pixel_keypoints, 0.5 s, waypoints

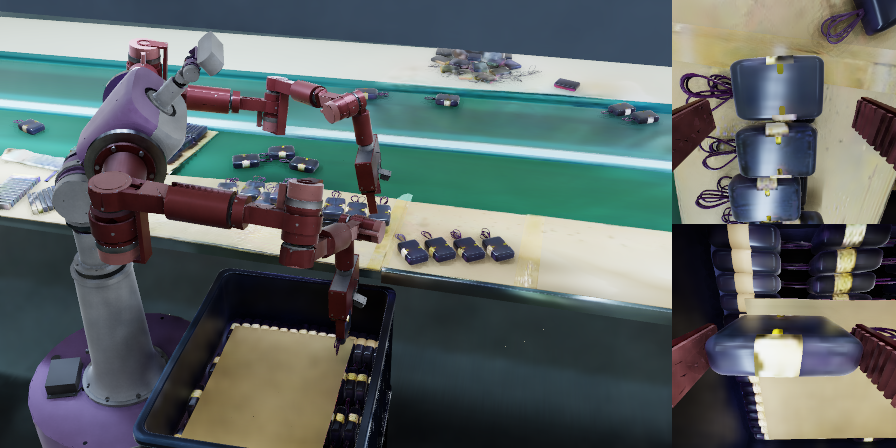R 21 249 1868, 1 84 55, -22 54 -82, 87. L 107 -68 2012, 17 83 53, -14 56 -82, 92. Camera 1173, 0 -83 -56

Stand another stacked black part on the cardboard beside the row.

R507597506510639497505664515 L532409503536482502541450502
